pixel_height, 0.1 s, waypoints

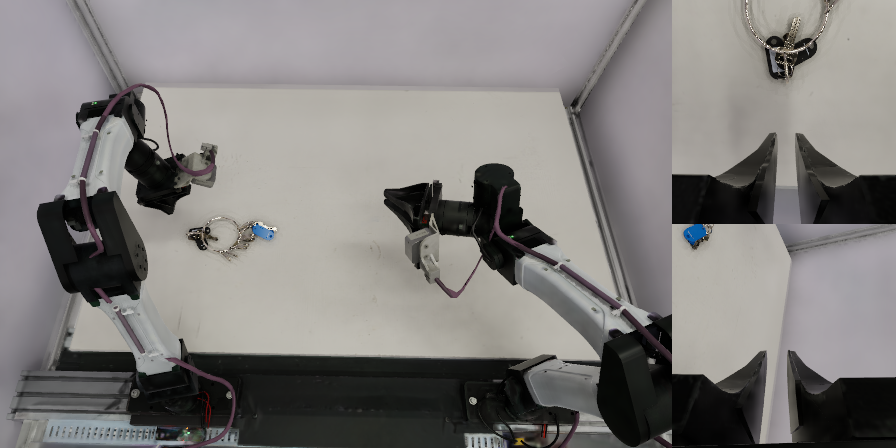R 92 727 466, -94 22 24, -12 -92 37, 12. L -328 827 519, 33 94 0, 6 -2 -100, 13. Camera 956, 0 87 50, 100 0 0

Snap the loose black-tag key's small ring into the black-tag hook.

done
